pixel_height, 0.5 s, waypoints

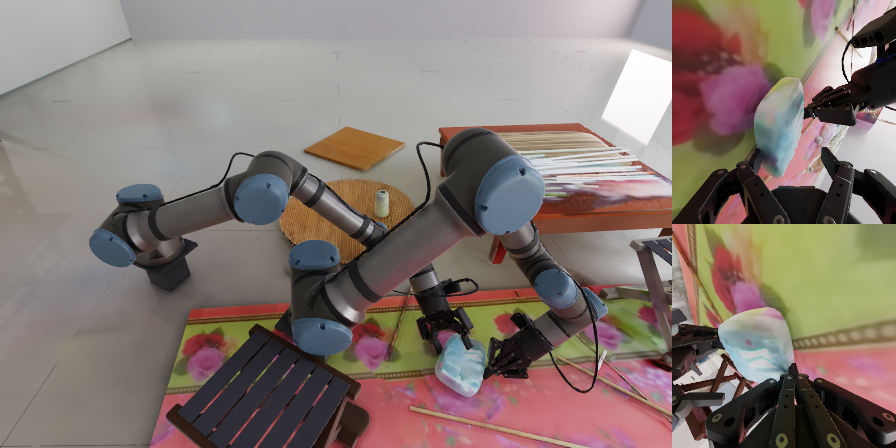R 386 881 529, -69 71 -16, 70 58 -43, 0. L 309 840 566, 38 63 -68, 58 -73 -35, 88. Camera 908, 0 60 80, 100 0 0

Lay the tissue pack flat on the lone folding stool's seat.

R485373027500500500501 L458348085496500494499
